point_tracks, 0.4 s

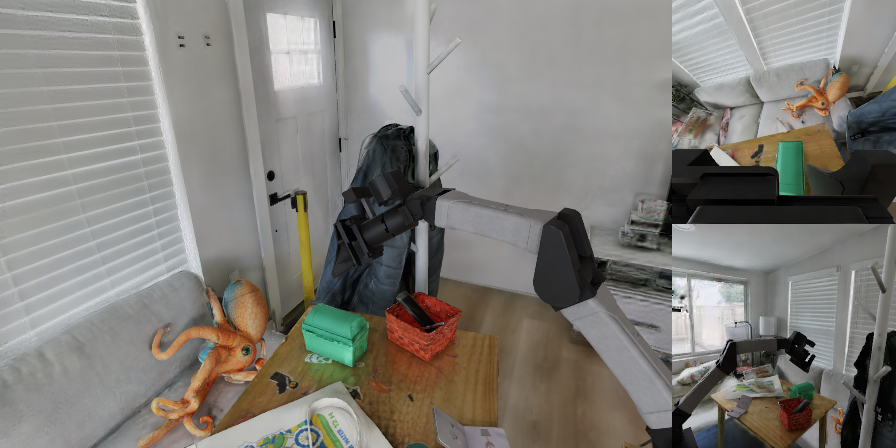R 20 101 871, -77 44 47, 47 -11 87, 72. Camera 623, -6 -93 -36
0: (390.6, 247.9, 0.814)
1: (335.0, 275.0, 0.831)
2: (354.2, 266.1, 0.911)

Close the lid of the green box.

0: (419.8, 244.1, 0.724)
1: (368.1, 287.1, 0.759)
2: (388.1, 266.5, 0.833)
